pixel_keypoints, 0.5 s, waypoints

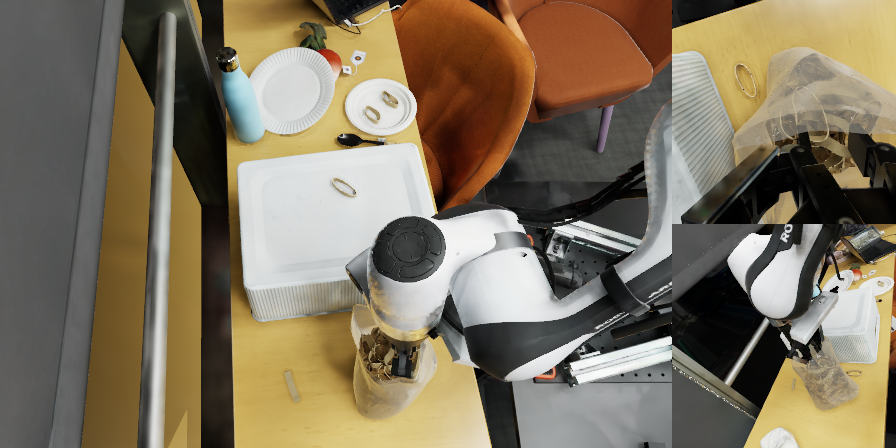R 106 183 799, 11 47 88, -15 88 -45, 35. Camera 1009, 0 -45 -89

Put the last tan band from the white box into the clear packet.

R535607420542621434537681429
